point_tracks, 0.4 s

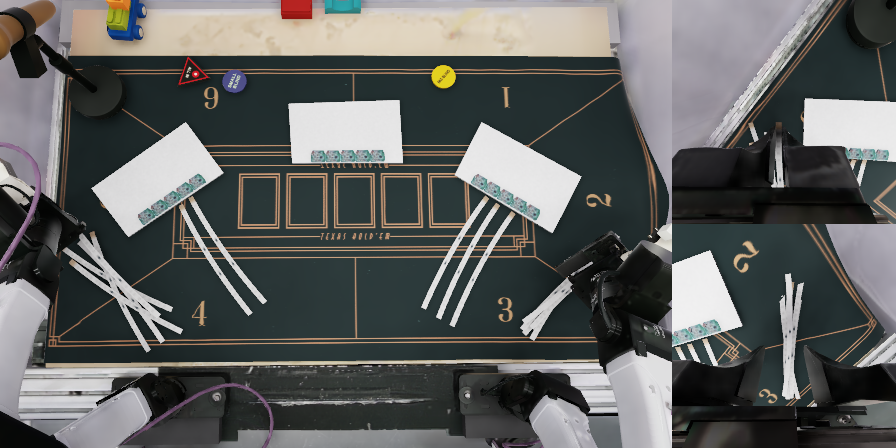R 445 89 754, 46 -29 84, 66 75 -10, 65. L -479 -8 751, -41 -40 82, 77 -63 8, 8. Camera 813, 1 -12 -99
0: (590.1, 304.3, 0.653)
1: (569.8, 256.0, 0.758)
2: (604.0, 292.1, 0.749)
10: (56.5, 250.4, 0.653)
11: (71.7, 214.6, 0.752)
12: (58.4, 224.6, 0.750)

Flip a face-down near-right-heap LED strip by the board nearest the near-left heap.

0: (601.3, 305.5, 0.644)
1: (582.2, 254.9, 0.746)
2: (616.0, 292.7, 0.738)
10: (55.1, 248.5, 0.648)
11: (67.1, 213.3, 0.746)
12: (57.6, 220.7, 0.744)
